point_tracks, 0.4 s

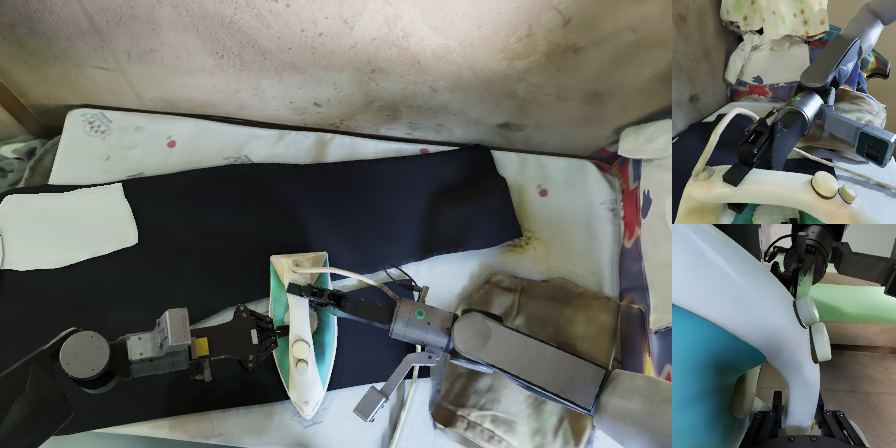R -54 96 849, -96 -27 12, -4 -30 -95, 28. L -73 154 861, 95 -10 31, 20 93 -31, 0. Camera 948, 0 -31 -95
0: (379.9, 316.1, 0.834)
1: (299.6, 295.2, 0.872)
2: (296.3, 288.5, 0.826)
10: (200.2, 344.6, 0.824)
11: (286.4, 338.1, 0.858)
12: (284.0, 324.4, 0.864)

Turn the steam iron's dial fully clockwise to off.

0: (379.9, 316.1, 0.834)
1: (298.7, 293.3, 0.858)
2: (297.3, 290.5, 0.839)
10: (199.1, 328.3, 0.833)
11: (284.3, 322.6, 0.868)
12: (281.9, 309.1, 0.874)
